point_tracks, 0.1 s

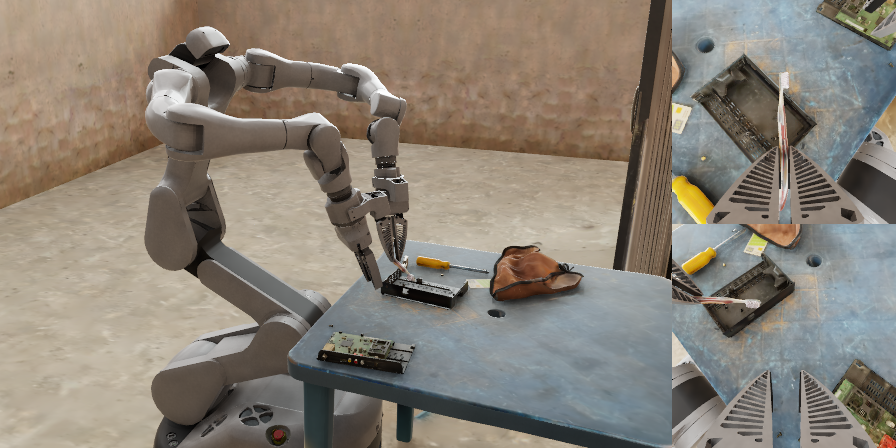R 88 131 1711, 32 82 48, 38 35 -86, 36. L 158 87 1927, 9 99 5, -95 11 -29, 11. Camera 824, 0 -94 -34
0: (357.8, 238.2, 1.654)
1: (368.2, 274.3, 1.735)
2: (378.2, 284.1, 1.687)
10: (390.8, 211.9, 1.921)
11: (389.5, 257.1, 1.922)
12: (400.1, 255.8, 1.931)

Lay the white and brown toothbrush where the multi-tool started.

0: (356.1, 241.5, 1.635)
1: (368.1, 278.1, 1.714)
2: (376.6, 288.7, 1.664)
10: (387.6, 214.1, 1.905)
11: (387.9, 259.5, 1.908)
12: (394.9, 258.7, 1.914)
